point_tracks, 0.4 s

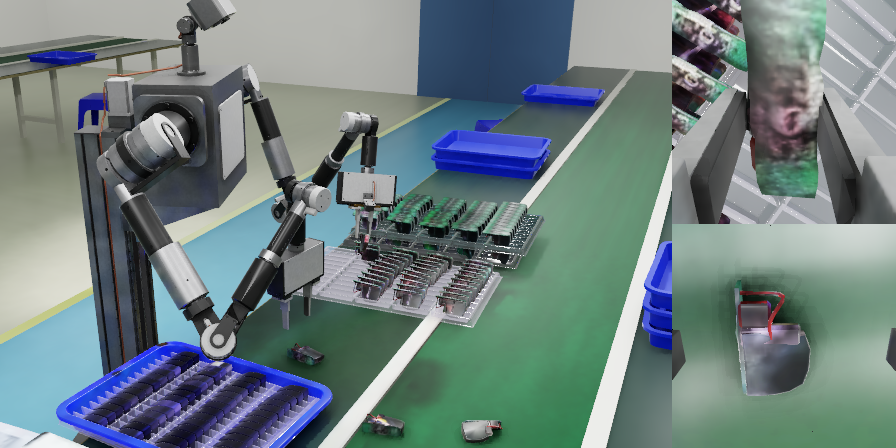R -88 207 1720, -1 94 34, 56 -28 78, 70. L 72 26 2063, -7 100 7, -97 -5 -24, 23. Camera 873, 0 -94 -34
0: (296.3, 267.1, 1.679)
1: (284.4, 324.1, 1.685)
2: (308.5, 309.1, 1.755)
10: (366.3, 188.9, 2.055)
11: (355.3, 233.1, 2.058)
12: (370.6, 233.9, 2.069)

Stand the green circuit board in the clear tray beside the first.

0: (296.3, 267.1, 1.679)
1: (284.4, 324.2, 1.685)
2: (308.6, 309.1, 1.755)
10: (365.5, 185.2, 2.104)
11: (357.4, 228.4, 2.119)
12: (364.8, 227.2, 2.141)
